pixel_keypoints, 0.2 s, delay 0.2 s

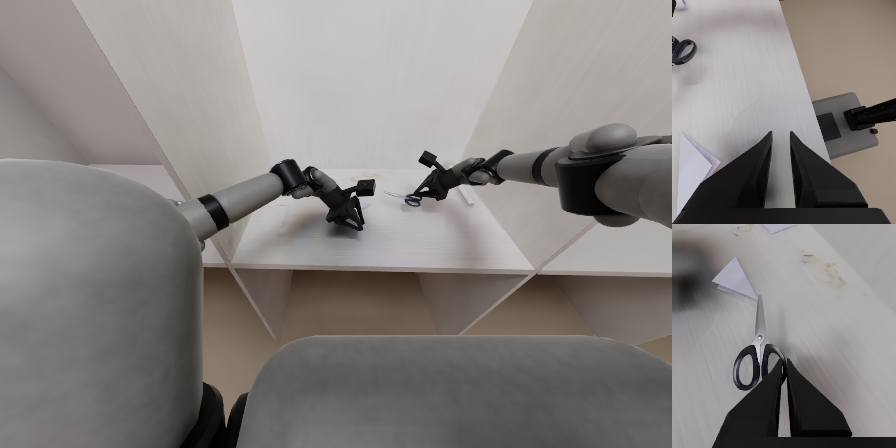R 274 -104 726, -58 27 77, 49 -63 60, 6. L 66 2 601, 65 64 41, -25 69 -68, 21. Base. Camera 512, 0 -70 -71

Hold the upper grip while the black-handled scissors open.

R615436537581459534582456526 L497457496524512489527493499
